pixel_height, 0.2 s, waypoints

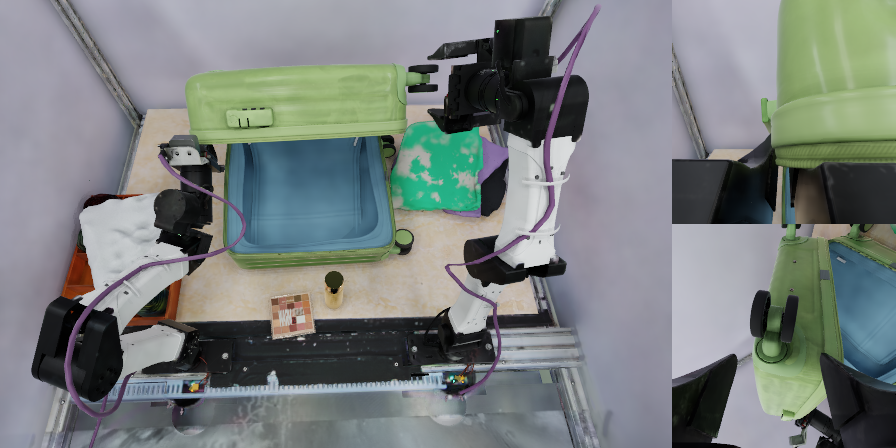R 184 484 529, -15 59 79, 11 81 -58, 85. L -264 605 528, -5 -39 92, 100 0 5, 7. Camera 956, 1 89 46, 100 -1 0

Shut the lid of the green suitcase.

R434083470506501501501 L201129351500500500493
